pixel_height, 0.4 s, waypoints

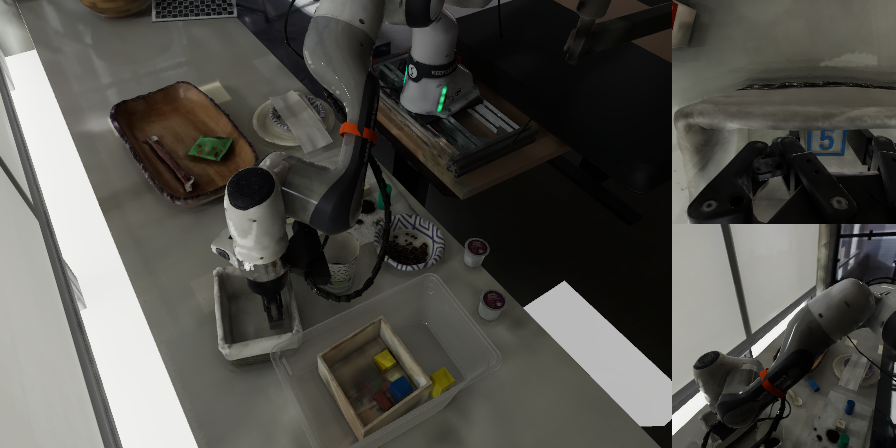R -120 844 500, 0 100 0, 24 0 -97, 47. Camera 871, 0 76 65, 100 0 0

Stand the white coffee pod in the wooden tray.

R273270147500501500512
